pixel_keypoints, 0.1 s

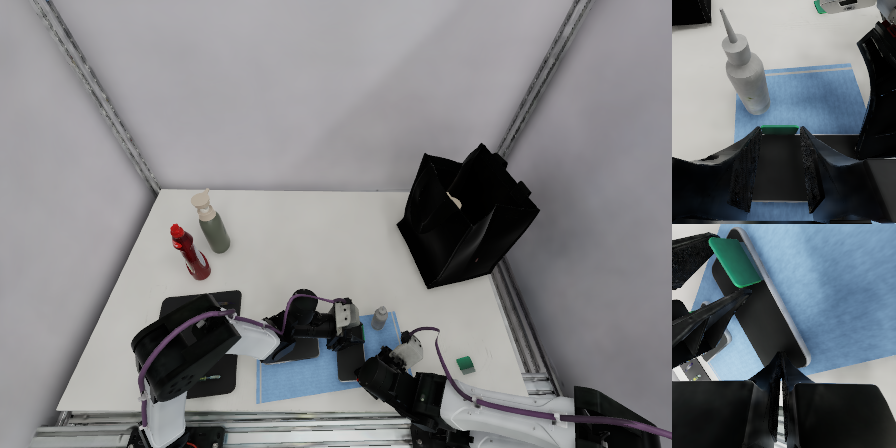R 58 354 764, -28 -1 96, 67 71 20, 0. L 61 274 801, 95 13 28, 7 79 -61, 37. Camera 842, 2 -62 -79

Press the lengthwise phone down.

R547761505526721507532729506 L475664518520675537519663510
